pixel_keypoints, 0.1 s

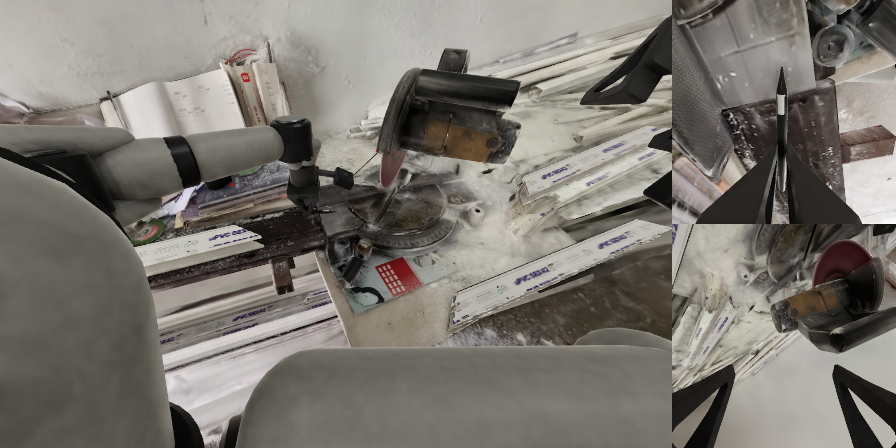R 307 -112 265, -1 -12 99, -88 -48 -7, 89. L -70 -35 618, 1 69 72, 3 72 -69, 8. Base. Camera 468, -1 -70 -72

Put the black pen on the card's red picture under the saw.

L467417490472485495472476486 B500500500
